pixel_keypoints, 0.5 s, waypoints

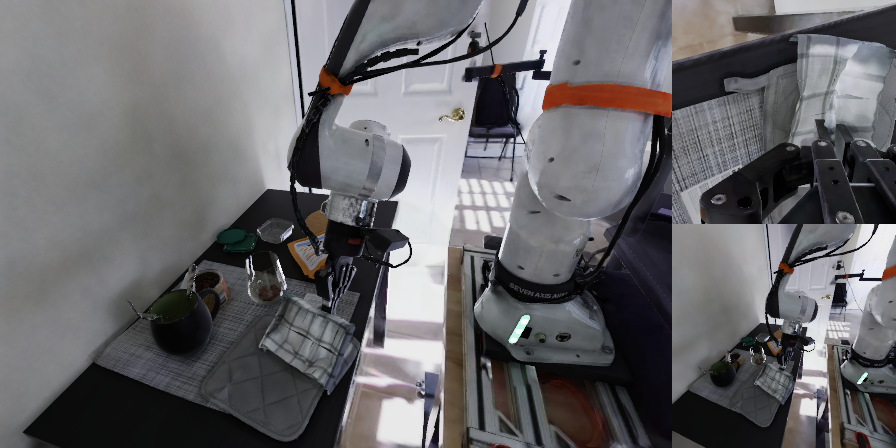R -15 163 610, -22 97 9, -43 -1 -90, 10. Camera 552, -4 -84 -54

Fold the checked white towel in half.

R507541514496630503492634517
